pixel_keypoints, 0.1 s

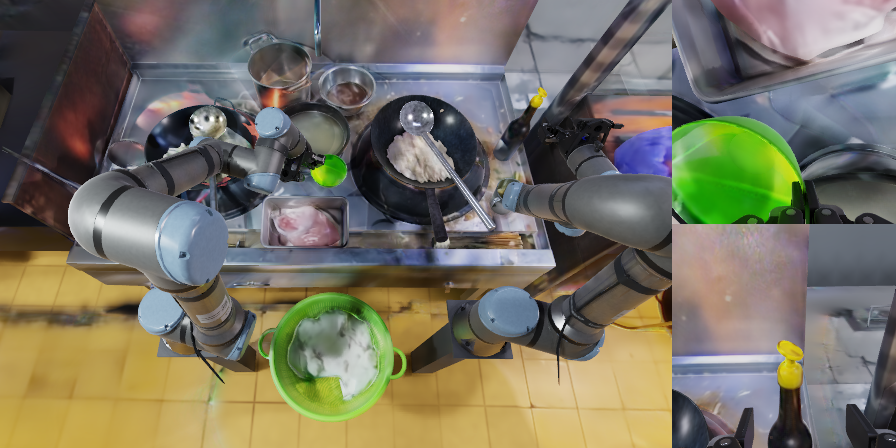R 619 -288 1113, 0 -71 71, 100 1 1, 66. L -73 -176 1204, 24 18 95, -94 -19 28, 5. Camera 1202, 1 -43 -90

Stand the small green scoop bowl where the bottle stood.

R737383500705347500733347500 L464405569475421561480423564
